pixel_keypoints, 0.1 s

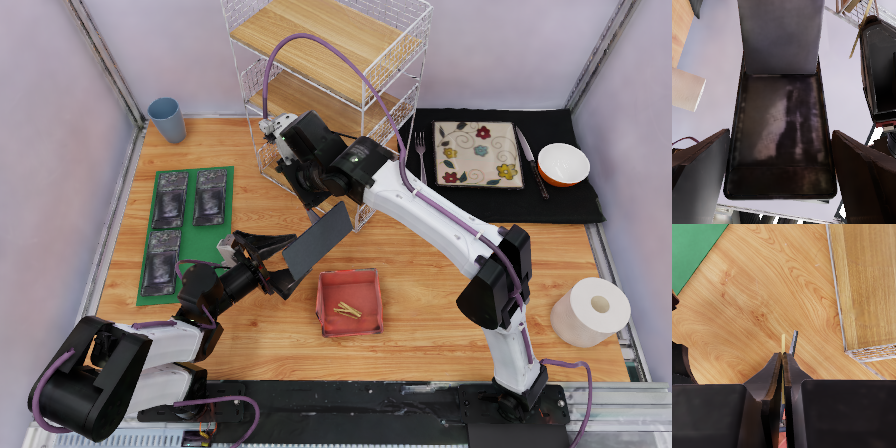R -64 -56 890, -45 -3 89, 73 -59 35, 2. L -73 54 882, 75 -56 34, -30 -75 -58, 75. Camera 971, -2 -51 -86

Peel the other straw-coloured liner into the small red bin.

R514467450476473452482465451 L409602500456527514466559487
